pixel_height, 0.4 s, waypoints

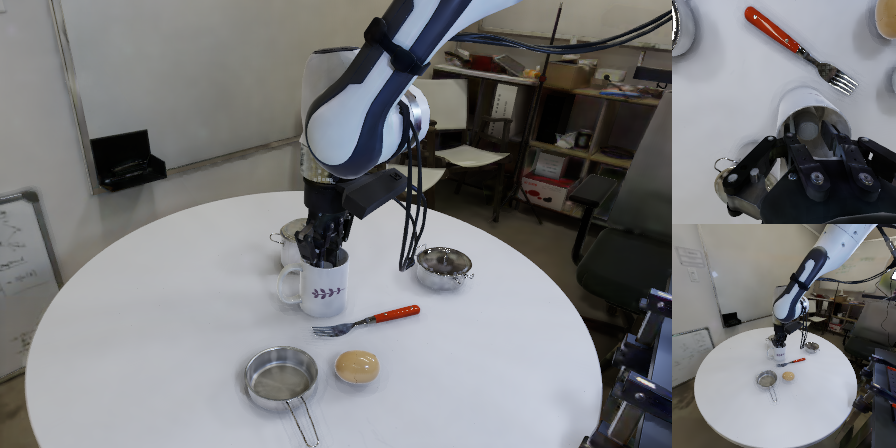R 1 413 640, 0 100 0, -58 0 -82, 38. Camera 489, 2 46 89, 100 -5 0

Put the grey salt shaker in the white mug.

R325267076500500500508
